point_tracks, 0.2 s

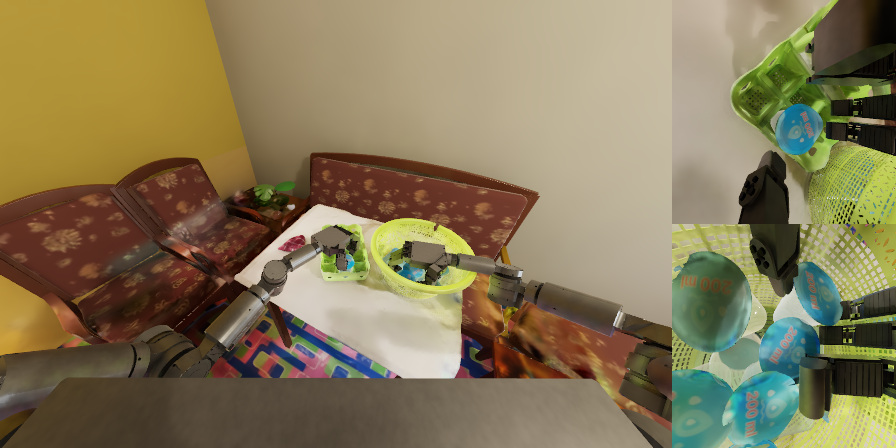R 253 195 673, -17 87 47, 62 46 -63, 43, tips -59 -66 137, -74 -125 141, -43 -128 132, -6 -90 64. L 35 134 721, 20 87 44, 32 -48 82, 70, tips -58 72 136, -70 148 128, -51 179 130, -11 105 32. Base. Camera 664, 1 -78 -63
0: (419.3, 251.7, 0.616)
1: (399.3, 272.8, 0.693)
2: (414.5, 284.3, 0.653)
3: (-0.059, -0.066, 0.137)
4: (-0.074, -0.125, 0.141)
5: (-0.043, -0.128, 0.132)
6: (-0.006, -0.090, 0.064)
10: (339.1, 232.1, 0.668)
11: (348.2, 251.8, 0.758)
12: (341.6, 266.8, 0.684)
13: (-0.058, 0.072, 0.136)
14: (-0.070, 0.148, 0.128)
15: (-0.051, 0.179, 0.130)
16: (-0.011, 0.105, 0.032)
base: (0.000, 0.000, 0.000)

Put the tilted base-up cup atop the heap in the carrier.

0: (420.0, 250.3, 0.611)
1: (399.8, 271.8, 0.688)
2: (414.9, 283.2, 0.648)
3: (-0.059, -0.065, 0.137)
5: (-0.043, -0.128, 0.131)
10: (337.5, 229.9, 0.661)
11: (346.9, 249.9, 0.752)
12: (339.6, 265.2, 0.676)
13: (-0.058, 0.073, 0.135)
